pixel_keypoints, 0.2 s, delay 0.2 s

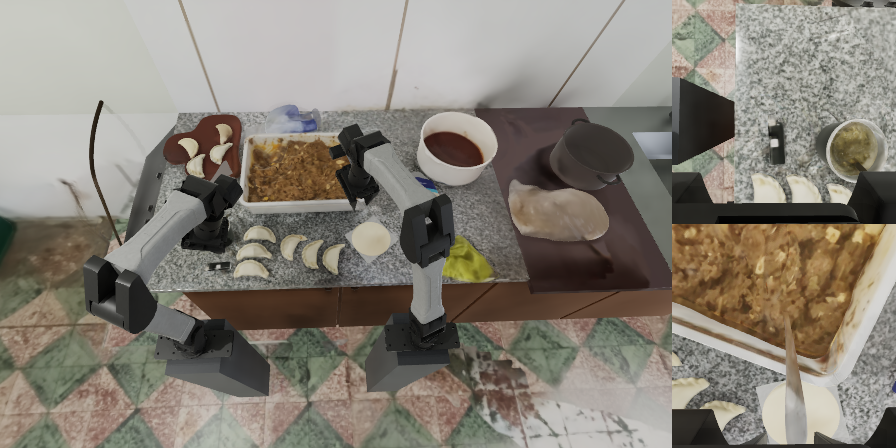R 70 -55 1020, -10 34 94, 91 -36 22, 39. L -306 56 936, -39 41 82, -4 -90 44, 37. Camera 992, 2 -50 -87

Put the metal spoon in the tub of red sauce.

R530446529512476526531463529 L392504500387515502385548498
